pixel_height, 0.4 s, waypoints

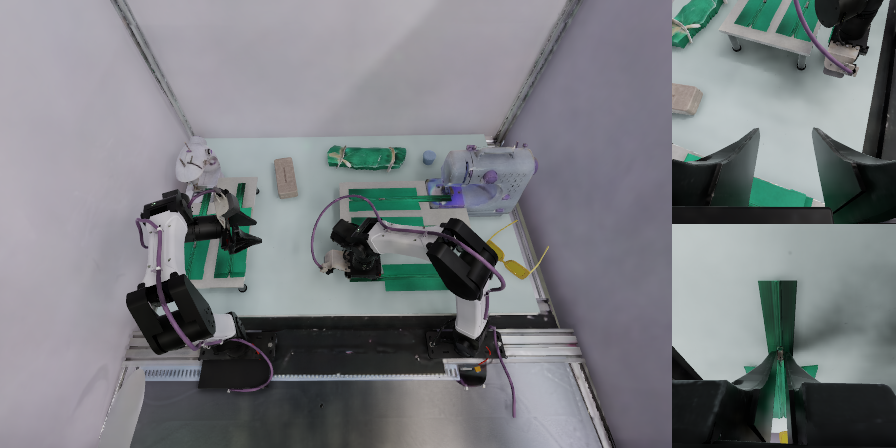R 88 941 381, -3 100 -2, -1 2 100, 8. L -228 746 430, 88 35 33, 35 -1 -94, 54. Camera 958, -2 86 51, 100 2 0

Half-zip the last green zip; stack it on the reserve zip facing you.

R373267078501501501494 L259232212501504497500
